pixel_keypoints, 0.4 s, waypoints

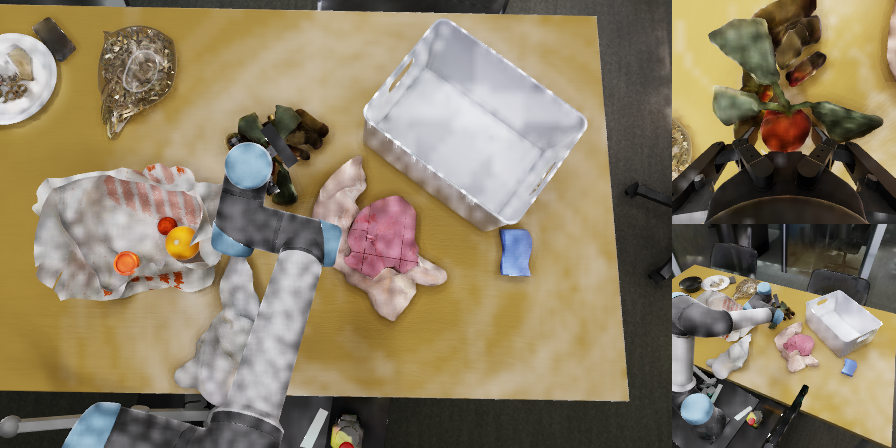R -180 -129 1049, -13 -12 99, 59 79 17, 85. Camera 1050, 1 -17 -99

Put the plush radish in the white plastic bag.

R418414500411397503428432497
